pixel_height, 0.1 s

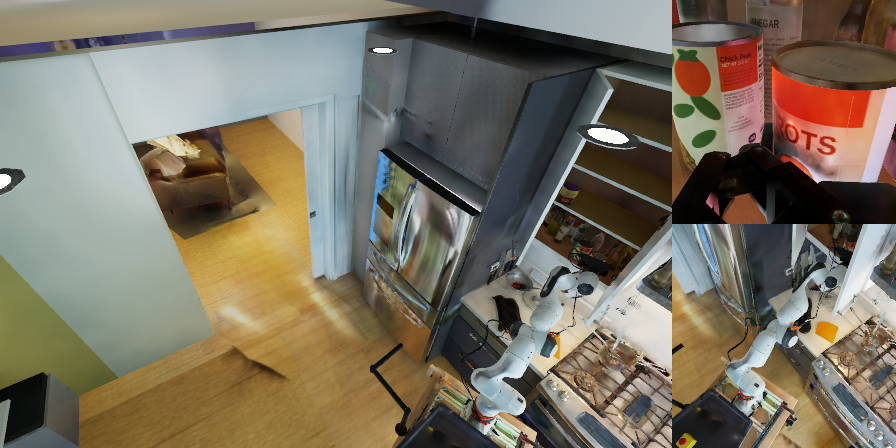R 1523 1425 1313, 67 17 72, 73 0 -68, 75. Camera 2027, 0 65 76, 100 0 0

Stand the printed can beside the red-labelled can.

R595262601500500500465
